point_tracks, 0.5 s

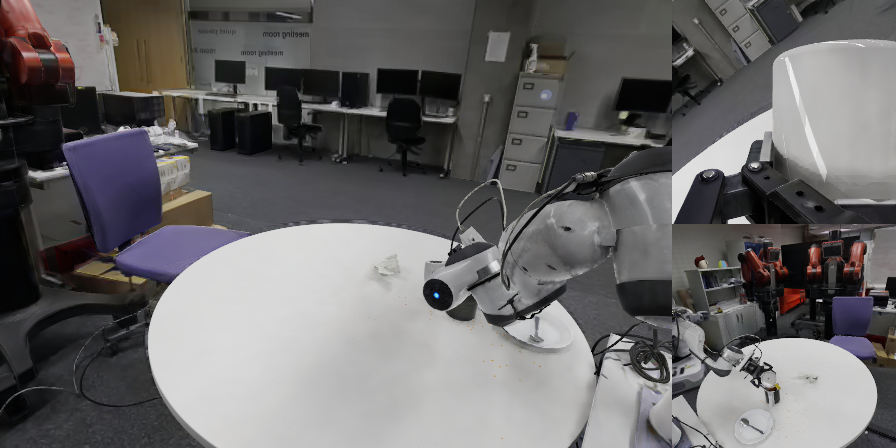R 393 107 1143, 54 -12 83, 60 75 -28, 82. Camera 676, 5 -92 -38
0: (466.6, 272.6, 1.043)
1: (465.9, 248.8, 1.157)
2: (491.9, 277.5, 1.129)

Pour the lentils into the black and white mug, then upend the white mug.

0: (464.9, 270.4, 1.044)
1: (469.4, 253.0, 1.153)
2: (485.3, 270.2, 1.134)
